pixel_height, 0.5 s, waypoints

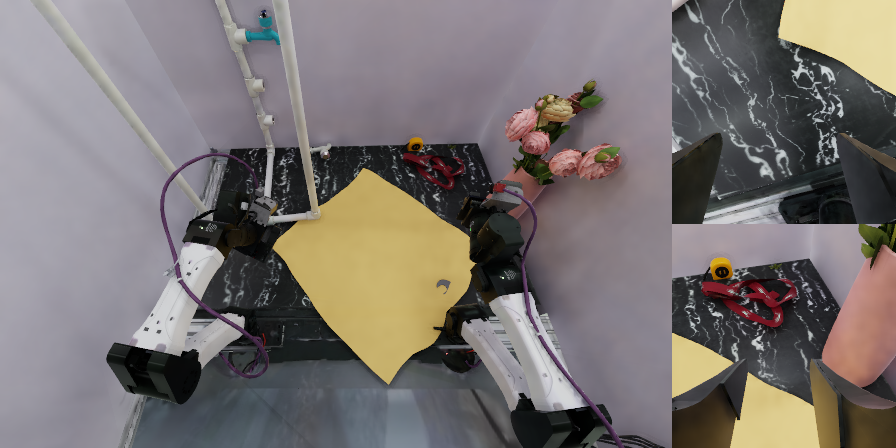R 361 583 408, 29 6 96, 96 -3 -28, 47. L -254 692 339, 7 87 48, 89 16 -43, 86. Camera 852, -2 86 51, 100 2 0

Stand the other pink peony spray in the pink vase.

R475197282498508504501 L255245160
